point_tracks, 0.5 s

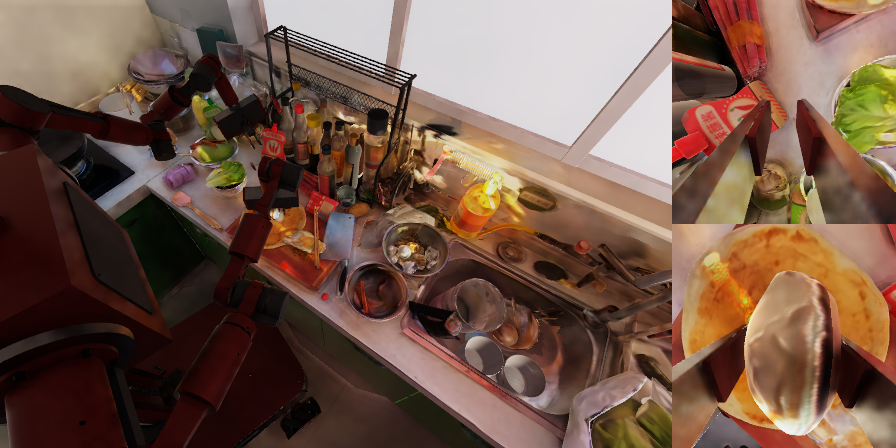R -206 -43 1036, -10 34 93, 99 -7 13, 53. L -291 -292 1101, 23 57 79, -81 56 -17, 20. Camera 910, 0 -56 -83
0: (271.7, 196.0, 0.924)
1: (264.0, 211.9, 1.032)
2: (286.0, 210.6, 1.041)
10: (239.1, 114.4, 1.006)
11: (250.4, 145.7, 1.097)
12: (259.9, 139.9, 1.104)

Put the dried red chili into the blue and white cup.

0: (270.4, 189.8, 0.898)
1: (258.7, 207.0, 1.004)
2: (289.0, 205.3, 1.017)
10: (233.3, 114.3, 1.078)
11: (241.0, 147.3, 1.153)
12: (253.9, 140.7, 1.168)
